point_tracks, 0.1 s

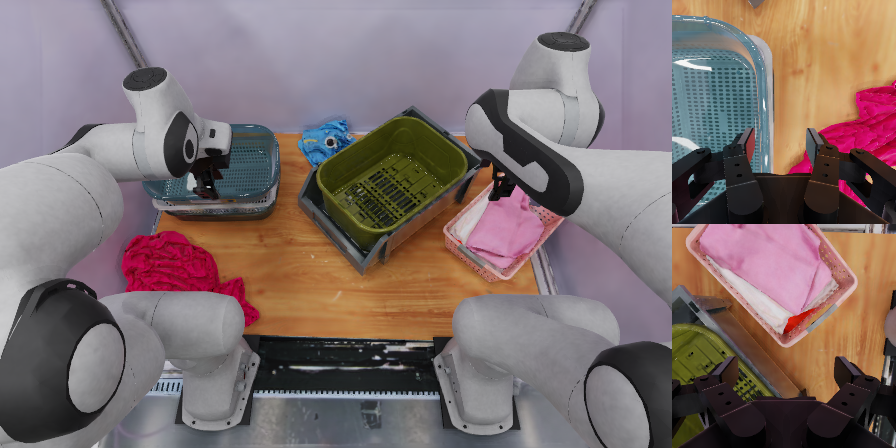R 337 -95 804, 4 51 86, 0 86 -51, 85. L -289 -94 876, 4 42 91, 3 91 -42, 47. Camera 953, -1 -50 -86
0: (509.2, 142.6, 0.701)
1: (484.0, 162.4, 0.830)
2: (494.2, 200.5, 0.777)
10: (196.1, 155.1, 0.767)
11: (214.1, 196.8, 0.861)
12: (217.3, 172.8, 0.890)

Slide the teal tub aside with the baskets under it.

10: (197.8, 157.3, 0.793)
11: (214.7, 198.1, 0.887)
12: (218.1, 174.8, 0.916)
